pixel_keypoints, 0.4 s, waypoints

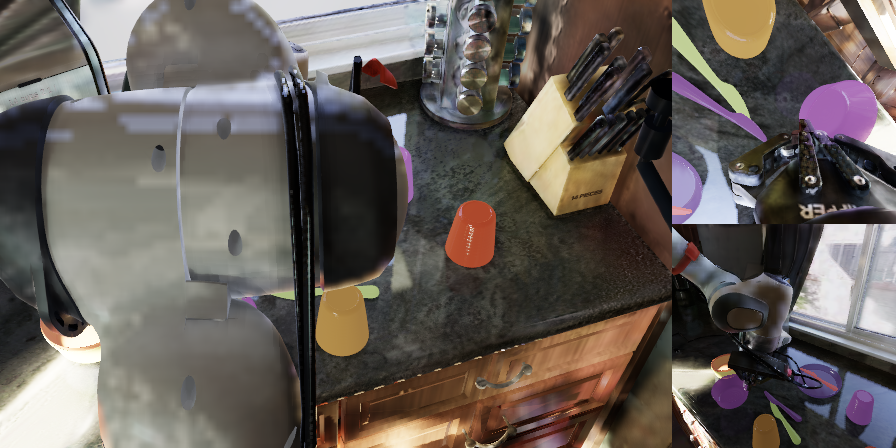R -126 86 990, -17 83 54, -54 38 -75, 2. Camera 860, 0 -69 -72

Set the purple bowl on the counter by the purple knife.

R423495514420599512411607516
